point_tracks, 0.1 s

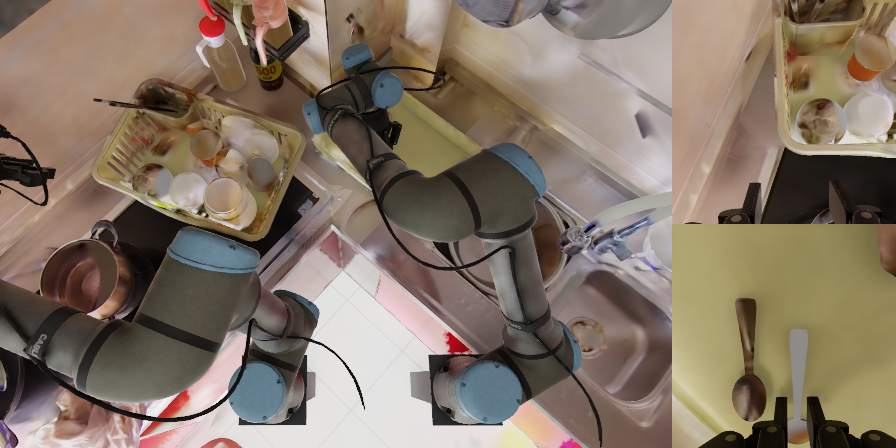R 138 -184 1311, 30 67 68, 85 -51 13, 16. L -593 -110 945, 19 -9 98, 93 35 -15, 49. Camera 1218, -4 -30 -95
0: (375.4, 122.4, 1.229)
1: (380.2, 160.8, 1.309)
2: (391.1, 154.4, 1.314)
10: (-16.3, 167.7, 0.827)
11: (53.3, 174.7, 0.939)
12: (24.6, 163.4, 0.950)

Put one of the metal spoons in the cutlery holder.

0: (375.5, 123.4, 1.234)
1: (380.5, 161.6, 1.314)
2: (391.2, 155.3, 1.318)
10: (-16.2, 167.7, 0.827)
11: (53.3, 174.7, 0.940)
12: (24.7, 163.4, 0.950)
